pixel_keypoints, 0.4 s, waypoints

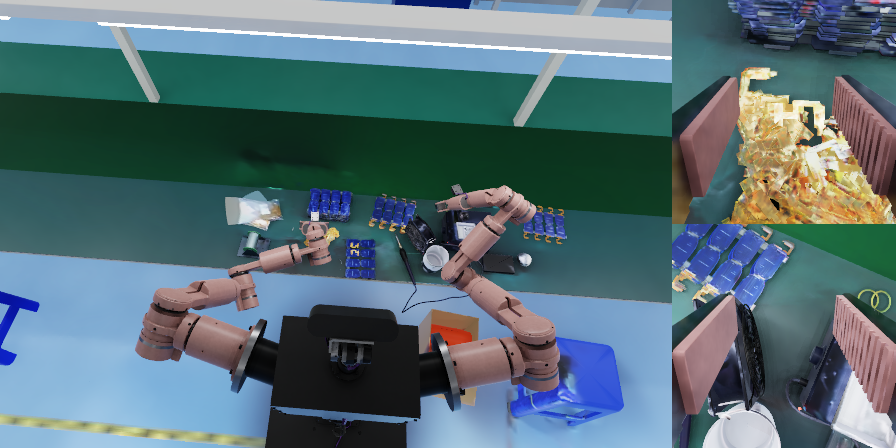R 375 -70 1331, -17 1 98, 94 -29 17, 48. L -86 1 1514, -7 -10 99, 100 4 7, 47. Camera 1362, 1 -49 -87

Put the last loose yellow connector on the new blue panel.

R625467500598475499617465501 L481508511487503510473502510
